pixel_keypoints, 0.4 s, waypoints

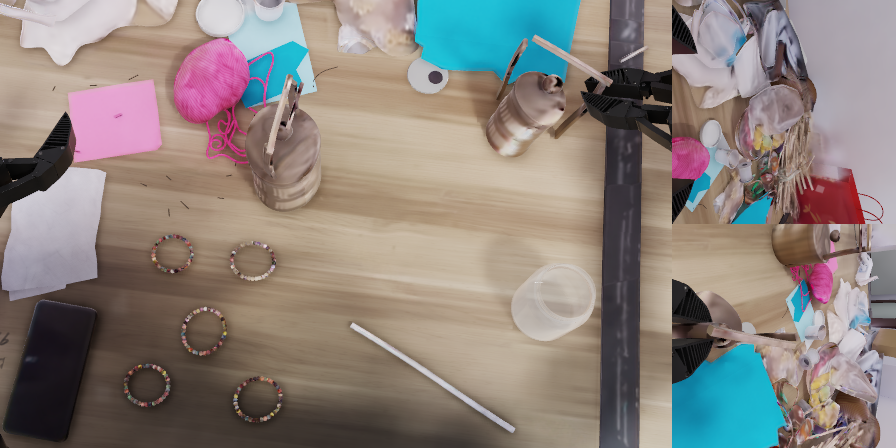R 302 -151 903, -76 -24 60, 43 -88 20, 11. L -317 -137 819, 37 -78 51, 92 38 -10, 94. Camera 974, 0 -30 -96

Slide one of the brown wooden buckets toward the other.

R863325487758313489764291487
